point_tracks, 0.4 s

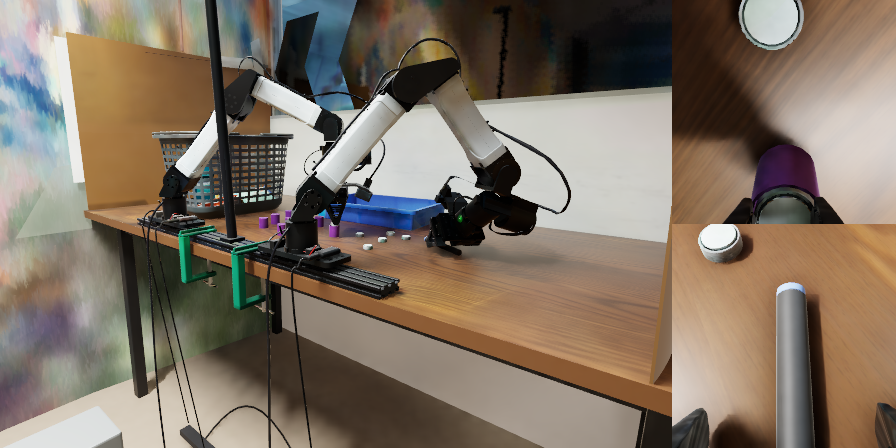R 250 44 939, -28 44 85, 95 -1 31, 61. L -1 -13 1050, 4 98 19, -10 19 -98, 20. Camera 242, 0 -98 -20
0: (470.1, 219.8, 0.837)
1: (426.6, 242.9, 0.927)
2: (456.0, 242.0, 0.952)
10: (333.9, 173.6, 1.028)
11: (334.8, 220.4, 1.030)
12: (336.3, 217.7, 1.070)

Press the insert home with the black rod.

0: (470.8, 220.3, 0.837)
1: (430.3, 243.7, 0.929)
2: (453.4, 243.1, 0.949)
10: (333.6, 175.7, 1.029)
11: (334.3, 222.3, 1.034)
12: (335.6, 219.9, 1.068)
